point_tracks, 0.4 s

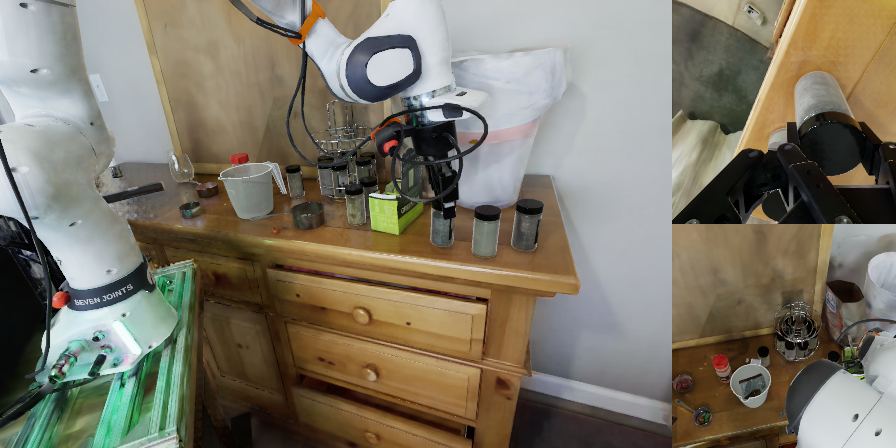R 206 -31 649, 28 86 42, 1 -44 90, 44. Camera 373, -11 -89 -44
0: (435.4, 146.3, 0.598)
1: (450.4, 214.6, 0.620)
2: (441.1, 201.0, 0.678)

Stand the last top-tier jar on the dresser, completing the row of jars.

0: (439.0, 148.2, 0.602)
1: (450.0, 211.3, 0.643)
2: (446.2, 206.3, 0.665)
